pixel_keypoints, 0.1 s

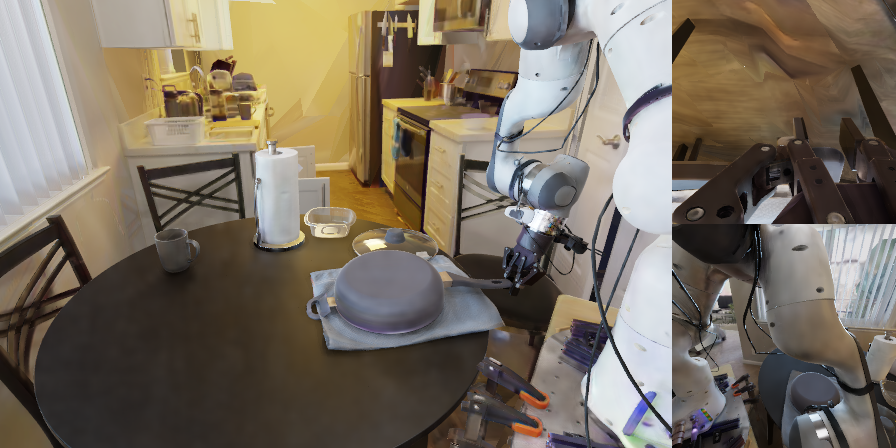R 448 164 1012, -28 91 32, 18 37 -91, 30. Camera 568, -2 -92 -39

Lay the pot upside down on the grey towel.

R691531504669590493673596519
